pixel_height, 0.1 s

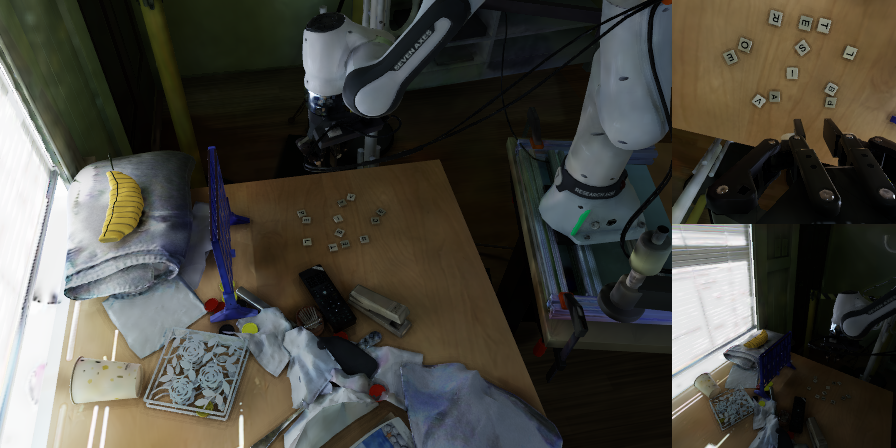R -20 864 905, -1 100 0, -90 0 -44, 27. Camera 1020, 0 76 65, 100 0 0

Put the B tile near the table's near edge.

R314192091500529499501
